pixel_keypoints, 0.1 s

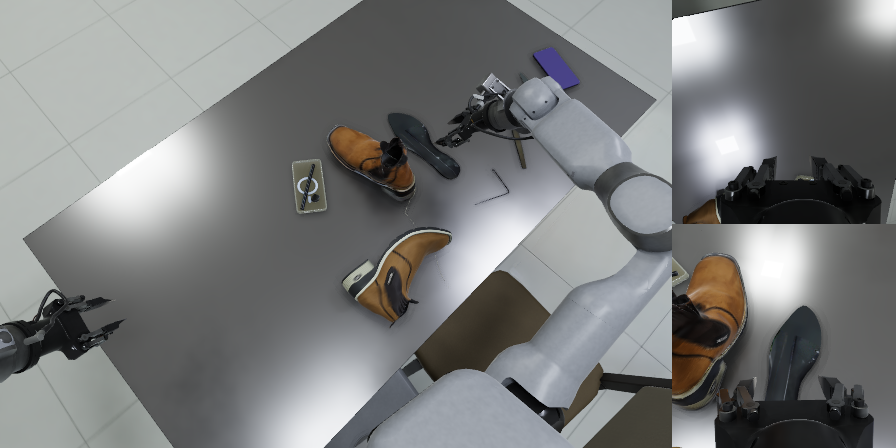R 279 -236 1176, -42 3 91, 57 -77 29, 70. L -379 151 781, 25 -7 97, -55 -83 8, 36. Camera 1104, 0 -39 -92

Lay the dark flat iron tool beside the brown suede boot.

R639349501599383502615349500 L222662500272608500290653500
